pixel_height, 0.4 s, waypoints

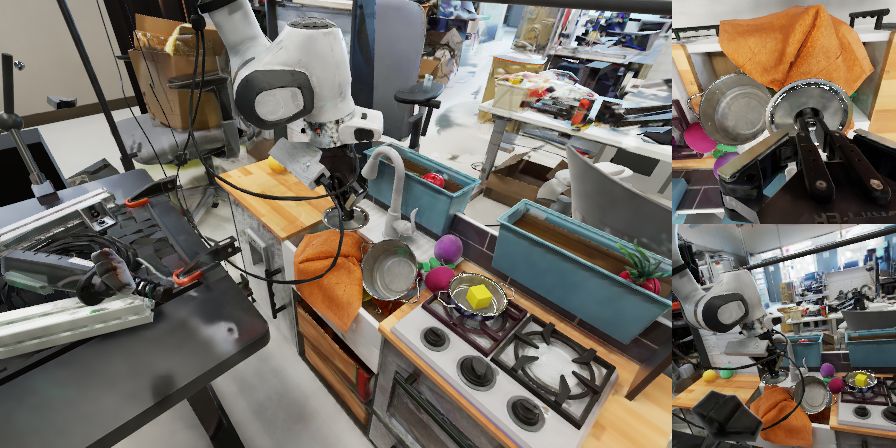R 22 394 574, 16 98 11, -59 1 80, 16. Camera 633, 0 60 80, 100 -1 0

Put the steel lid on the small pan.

R423239243502509499484
